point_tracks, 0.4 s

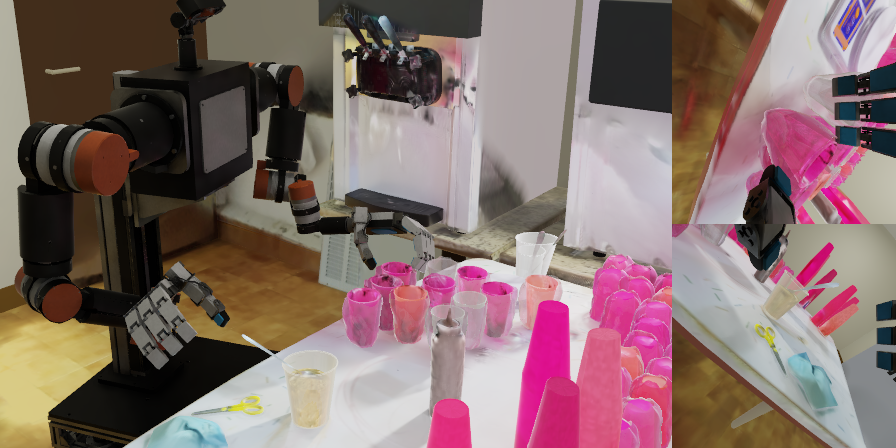R -255 210 1537, 74 67 -4, 35 -34 87, 141, tips -102 -34 150, -163 -199 128, -134 -218 125, -105 -237 123. L 131 99 1931, 2 97 -26, 100 -1 5, 77, tips -102 53 142, -120 148 144, -91 162 142, -60 172 138. Camera 862, 0 -94 -34
0: (161.1, 289.8, 1.541)
1: (184.6, 350.8, 1.467)
2: (225.3, 313.4, 1.607)
3: (-0.102, -0.034, 0.150)
4: (-0.163, -0.199, 0.128)
5: (-0.134, -0.218, 0.125)
6: (-0.105, -0.237, 0.123)
10: (387.5, 217.4, 1.963)
11: (408.8, 264.2, 1.934)
12: (369.5, 264.5, 1.929)
13: (-0.102, 0.053, 0.142)
14: (-0.120, 0.148, 0.144)
15: (-0.091, 0.162, 0.142)
16: (-0.060, 0.172, 0.138)

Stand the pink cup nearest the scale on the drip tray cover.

5: (-0.135, -0.219, 0.125)
10: (385.9, 225.8, 1.951)
11: (407.9, 273.0, 1.923)
12: (367.5, 273.4, 1.918)
13: (-0.102, 0.054, 0.142)
15: (-0.091, 0.163, 0.142)
